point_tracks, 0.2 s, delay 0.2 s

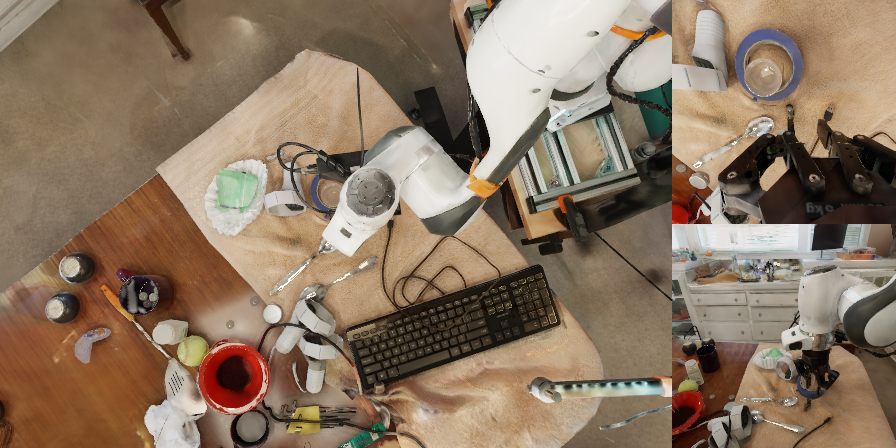R 56 -15 1057, 2 9 100, 99 -13 -1, 35. Camera 1152, 0 -11 -99
0: (365.6, 209.9, 0.937)
1: (350.0, 218.6, 1.057)
2: (376.9, 215.2, 1.057)

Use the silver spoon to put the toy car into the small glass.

0: (360.6, 214.4, 0.949)
1: (344.7, 224.9, 1.067)
2: (370.7, 218.7, 1.069)
